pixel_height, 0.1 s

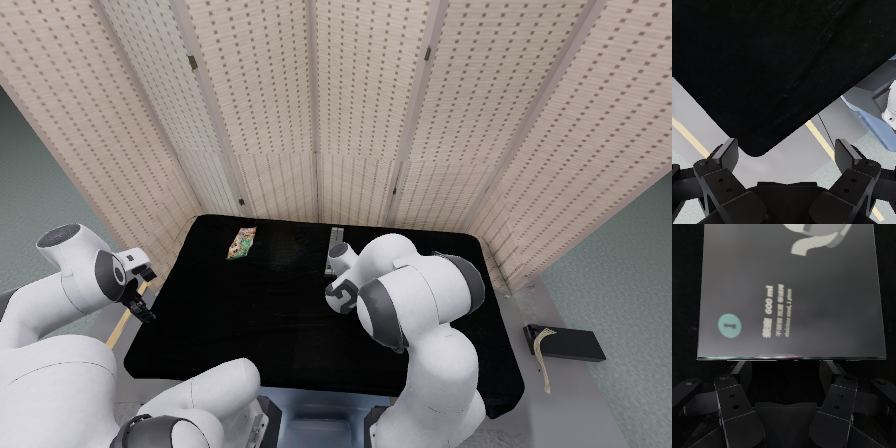R 129 1026 471, 33 94 -10, -30 0 -95, 60. L -525 752 322, -1 100 -1, 73 0 -68, 85. Camera 1067, 2 76 65, 100 -2 0

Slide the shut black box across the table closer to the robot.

R369302042500514500499 L144308315500500500500
